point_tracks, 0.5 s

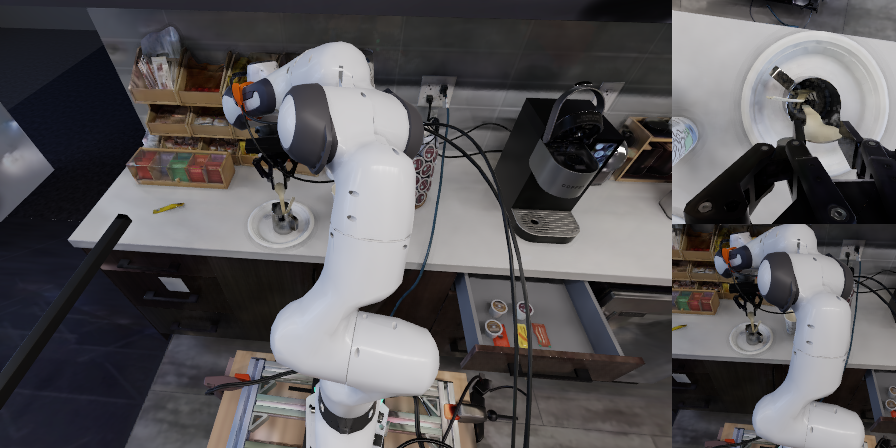R -173 -119 1018, 4 82 57, -100 5 -1, 34. Camera 852, 0 -67 -74
0: (274.1, 148.0, 0.950)
1: (288.4, 184.8, 1.018)
2: (270.9, 185.7, 1.017)

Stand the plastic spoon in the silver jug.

0: (274.2, 155.2, 0.971)
1: (282.7, 191.0, 1.039)
2: (276.3, 191.3, 1.039)
